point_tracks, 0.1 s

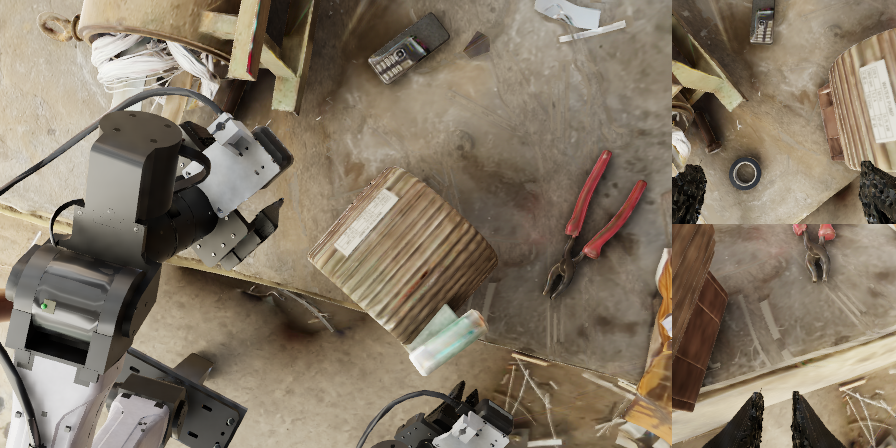R 159 210 850, 43 -62 65, 82 57 0, 17. L -87 -47 672, 44 -36 82, 64 77 -1, 79. Camera 967, 2 -3 -100
0: (431.4, 478.8, 0.772)
1: (452.4, 386.0, 0.850)
2: (477.2, 403.3, 0.850)
10: (167.9, 219.5, 0.573)
11: (279.2, 214.7, 0.671)
12: (214.2, 137.3, 0.672)

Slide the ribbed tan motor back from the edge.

0: (401.1, 486.0, 0.773)
1: (438.7, 393.2, 0.838)
2: (460.0, 410.9, 0.838)
10: (168.0, 219.6, 0.573)
11: (279.4, 215.2, 0.671)
12: (214.0, 137.2, 0.672)
